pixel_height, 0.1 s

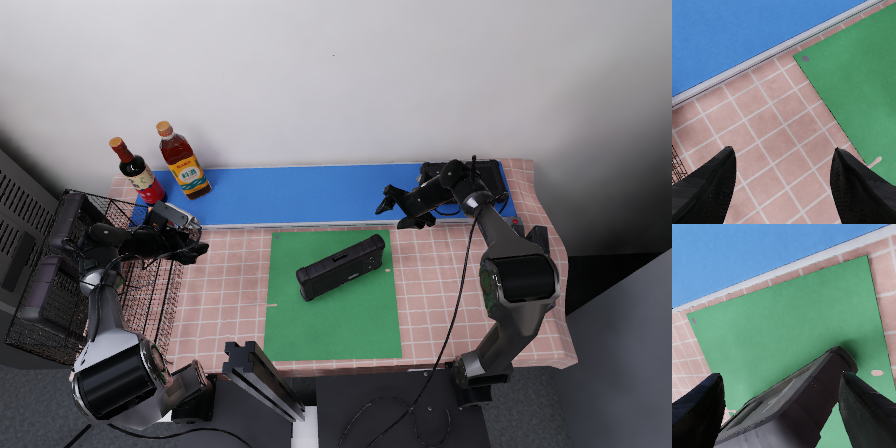R 115 807 503, -54 84 12, 79 54 -29, 61. L -328 756 409, 37 81 46, 84 -8 -53, 51. Camera 965, -2 86 51, 100 2 0

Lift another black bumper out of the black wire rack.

R389214166507485496501 L174234232508489504501
